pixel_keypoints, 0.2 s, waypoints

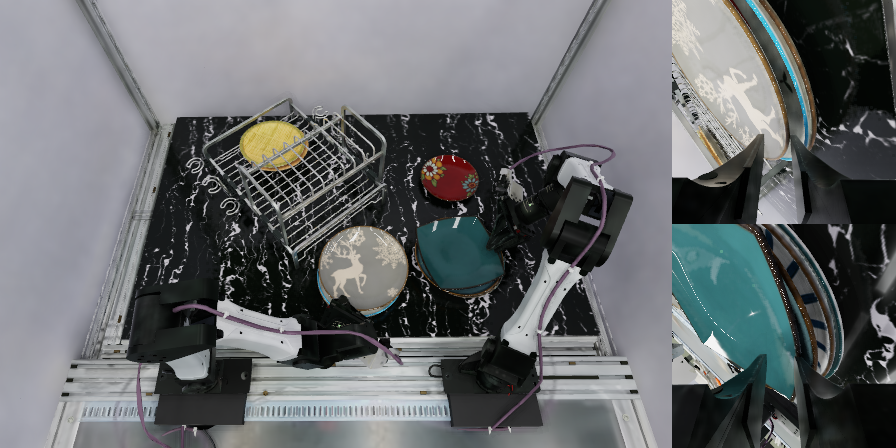R 382 48 1007, -63 46 62, 77 25 59, 19. L 17 184 946, 39 -20 90, -33 88 34, 21. Camera 963, -1 -50 -86

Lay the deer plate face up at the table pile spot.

R707491495657522500667527503 L488651508506626506511609509
